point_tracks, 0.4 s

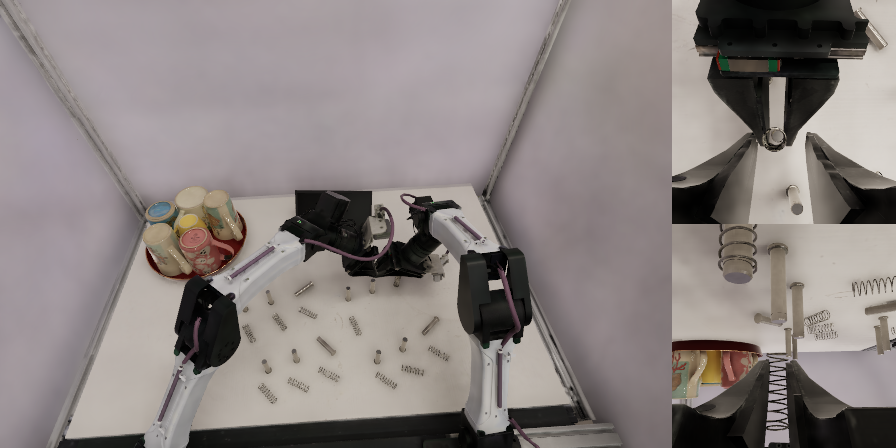R 108 122 907, -47 61 64, 6 74 -67, 14. L 93 102 878, 83 34 44, 7 72 -69, 36. Camera 859, -3 -66 -75
0: (405.9, 244.7, 0.831)
1: (377.2, 266.3, 0.919)
2: (379.0, 277.3, 0.896)
10: (332.7, 250.6, 0.826)
11: (375.0, 274.7, 0.858)
12: (371.8, 256.4, 0.897)

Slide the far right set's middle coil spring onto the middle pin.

0: (405.7, 245.7, 0.832)
1: (377.4, 269.5, 0.915)
2: (378.5, 276.0, 0.901)
10: (332.9, 249.0, 0.824)
11: (375.3, 271.1, 0.859)
12: (372.8, 256.0, 0.891)
